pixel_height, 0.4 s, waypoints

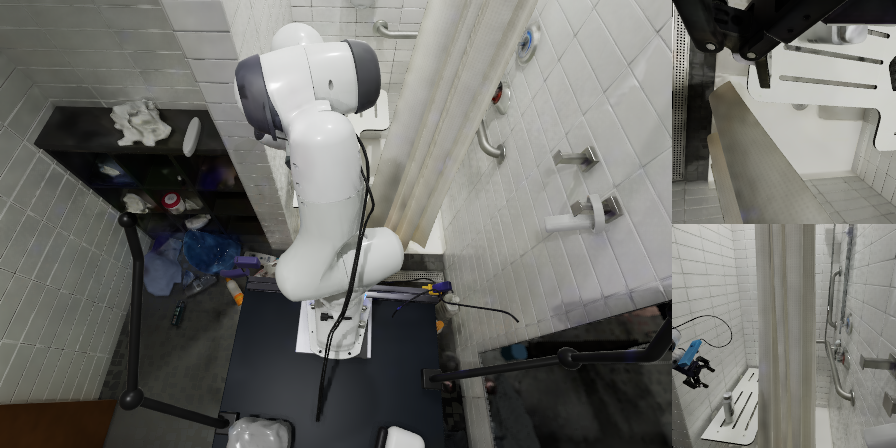R -14 890 752, 56 74 37, -10 -38 92, 84. Camera 1390, 0 89 46, 100 0 0

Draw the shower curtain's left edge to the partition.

R353140624513548544504
